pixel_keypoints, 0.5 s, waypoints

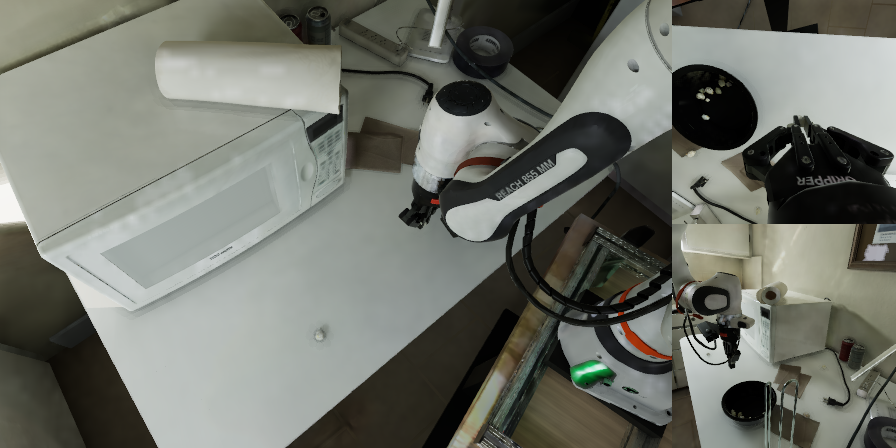R 173 -8 868, 2 46 89, -76 58 -28, 14. Camera 864, 0 -45 -89

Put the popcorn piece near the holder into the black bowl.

R632408520623450520609466518
